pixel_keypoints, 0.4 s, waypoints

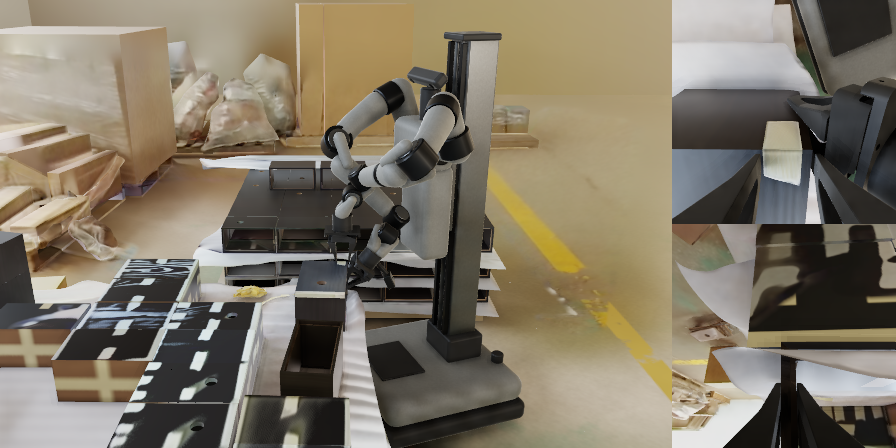R 32 179 1880, -60 74 30, -5 34 -94, 9. L 19 99 1849, 1 94 34, 100 1 -4, 34. Camera 851, 0 -94 -34

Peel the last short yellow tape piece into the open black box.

R536546500511588498511592502 L505494500513552500497552500
